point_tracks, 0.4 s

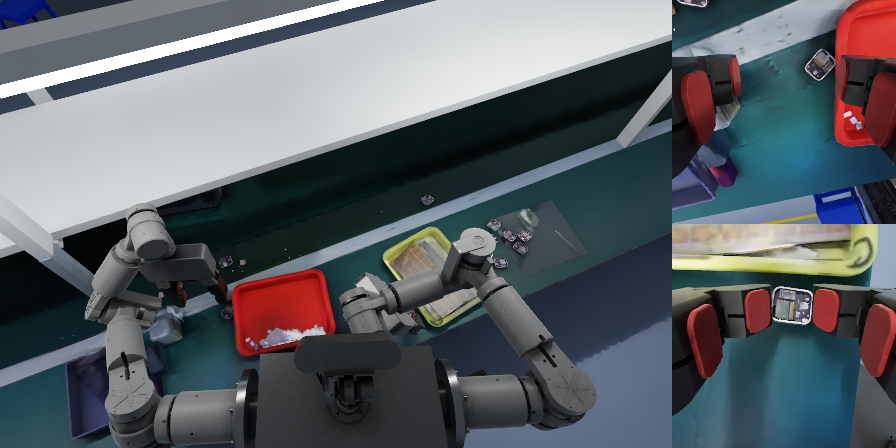R 230 278 1307, 43 26 87, 52 71 -47, 21. L -413 231 1249, 2 56 83, 100 -3 -1, 106. Camera 1293, -2 -53 -85
0: (396.1, 307.0, 1.203)
1: (403.4, 304.8, 1.317)
2: (411.2, 315.2, 1.297)
10: (189.9, 281.7, 1.149)
11: (222.8, 298.1, 1.249)
12: (182.1, 299.2, 1.249)

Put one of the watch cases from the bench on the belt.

0: (393.6, 301.8, 1.176)
1: (402.3, 301.0, 1.287)
2: (408.4, 309.2, 1.272)
10: (190.3, 280.9, 1.149)
11: (223.1, 297.3, 1.249)
12: (182.4, 298.5, 1.250)
